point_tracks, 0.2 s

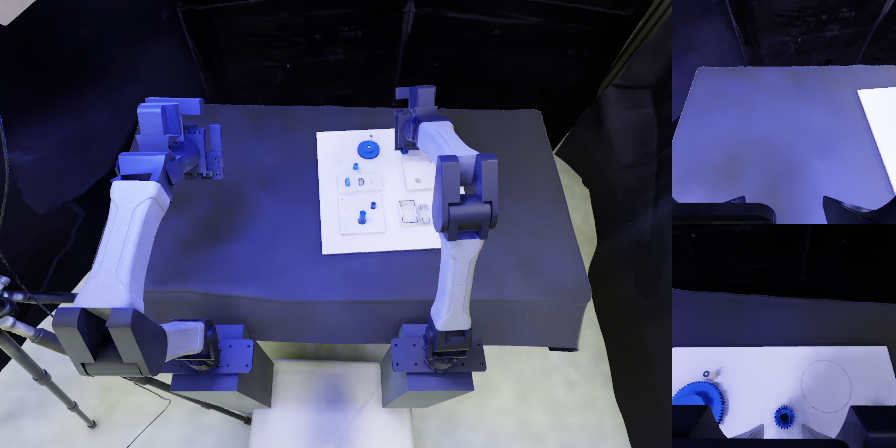R 191 -210 1099, -3 -23 97, 100 -4 2, 35. L -278 -118 844, 0 -34 94, 100 2 1, 73. Camera 917, 0 -47 -88
0: (416.4, 148.3, 0.982)
1: (396.4, 146.7, 1.098)
2: (416.8, 145.9, 1.099)
10: (181.1, 181.1, 0.731)
11: (224.4, 167.8, 0.844)
12: (179.2, 166.8, 0.843)

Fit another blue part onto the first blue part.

0: (417.3, 144.0, 0.977)
1: (396.8, 139.6, 1.091)
2: (417.2, 138.7, 1.093)
10: (181.1, 181.0, 0.731)
11: (224.4, 167.9, 0.844)
12: (179.2, 166.8, 0.843)
